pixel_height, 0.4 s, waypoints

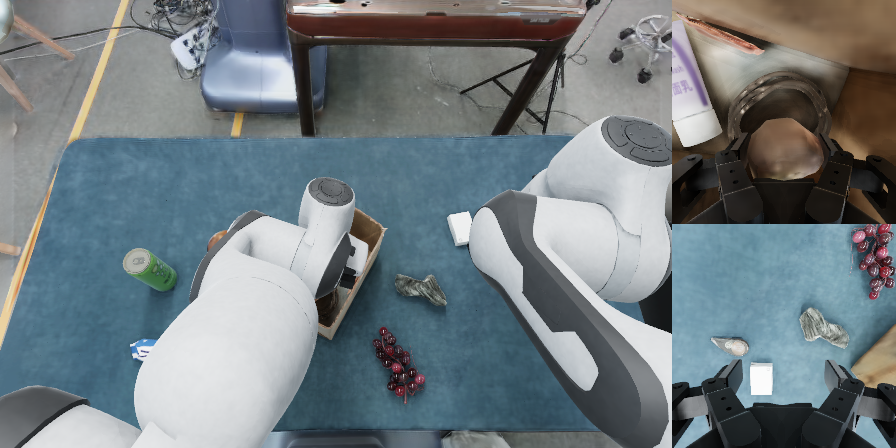R 286 625 217, 0 100 0, -98 0 -19, 74. L -47 826 201, -13 97 -22, -24 -25 -94, 59. Camera 875, 1 92 39, 100 -1 0

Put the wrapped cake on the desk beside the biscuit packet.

R500251251500499500501 L312288047500500500501
